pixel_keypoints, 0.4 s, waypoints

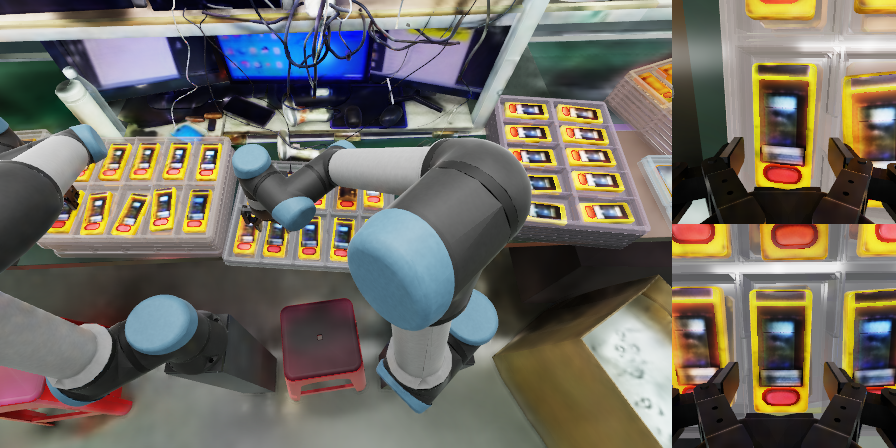R -167 11 961, 1 48 88, 100 6 -4, 68. L -727 -51 929, -15 48 86, 99 6 14, 68. Camera 925, 0 -48 -88

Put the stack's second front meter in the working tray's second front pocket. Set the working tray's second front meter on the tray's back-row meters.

R431471500424505500454507500 L219426490267466488237469497
